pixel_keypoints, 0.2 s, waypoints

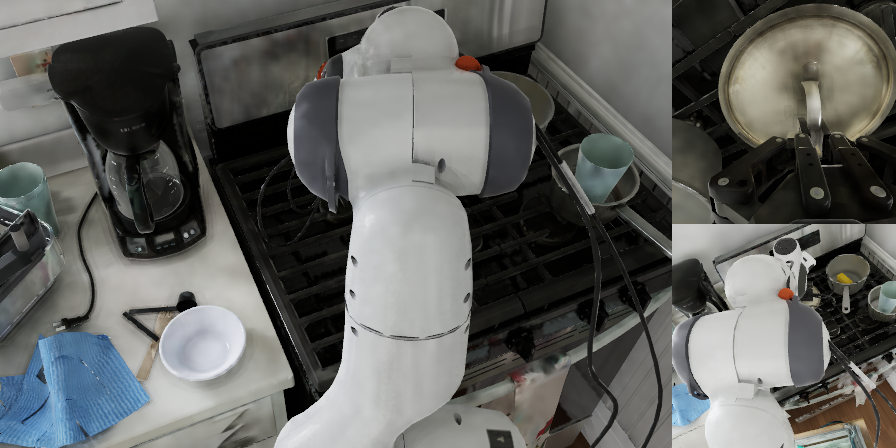R 104 -155 1267, 3 39 92, -99 -8 7, 13. Camera 969, -1 -66 -76

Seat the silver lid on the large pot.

R558318492560373493550372492
